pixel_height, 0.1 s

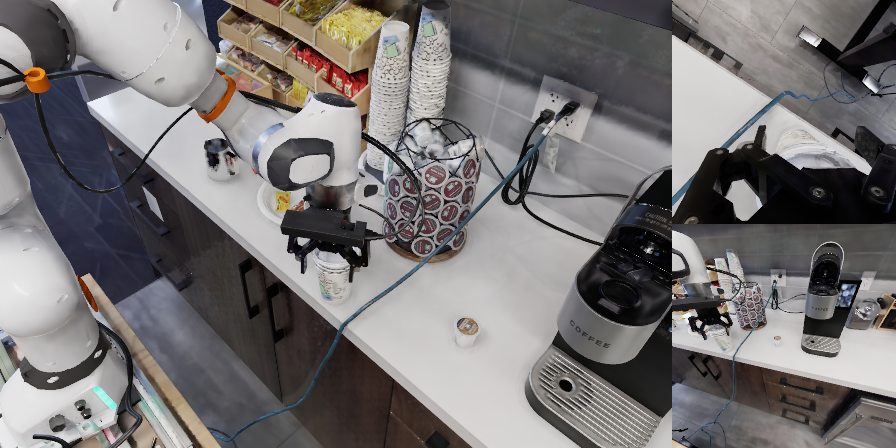R -16 746 642, -4 98 -19, -97 0 24, 88. Camera 863, 0 69 72, 100 0 0

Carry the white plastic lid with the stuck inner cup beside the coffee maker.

R329275117499499500500
